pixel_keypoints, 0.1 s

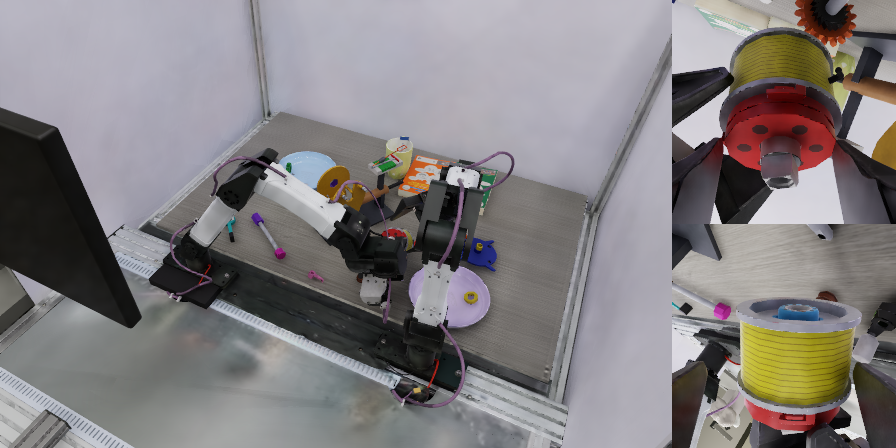R 170 22 1243, -45 40 80, 40 89 -22, 85. L 133 48 1218, 46 5 88, -89 3 46, 60. Camera 1006, 0 -73 -69

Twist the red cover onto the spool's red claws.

R595491508557493507576553504 L535528500547529492562529508
